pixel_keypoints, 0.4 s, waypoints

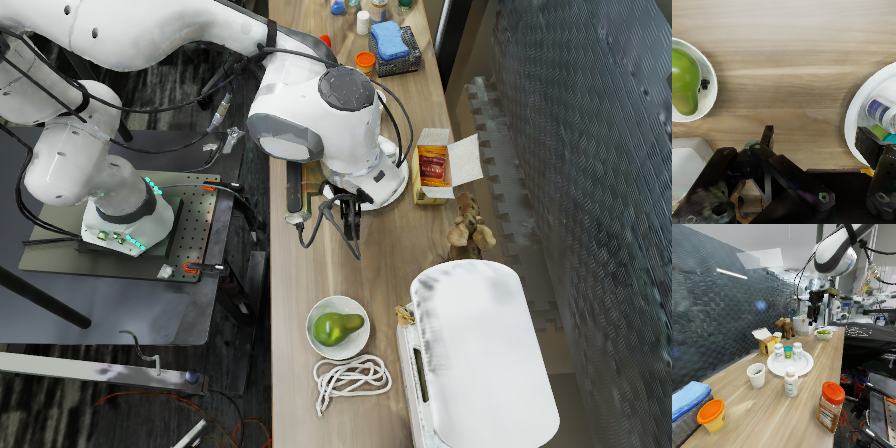R 26 -17 877, 3 43 90, -5 -90 43, 75. Camera 931, 0 -45 -89

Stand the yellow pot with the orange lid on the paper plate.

R518315590522404579511349577
